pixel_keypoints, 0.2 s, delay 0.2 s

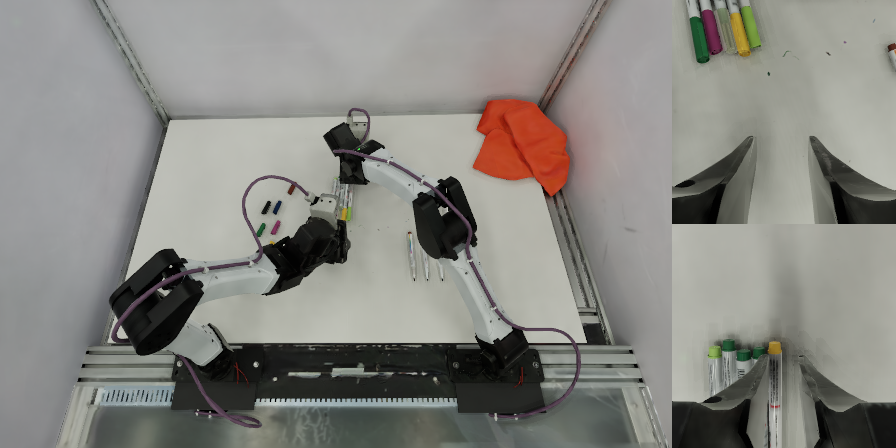R 51 -130 1129, 7 -15 99, 100 6 -7, 22. L 9 42 978, 43 -38 82, 90 16 -40, 34. Camera 949, -3 -49 -87

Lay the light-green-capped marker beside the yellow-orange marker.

R519442497512440498530441497
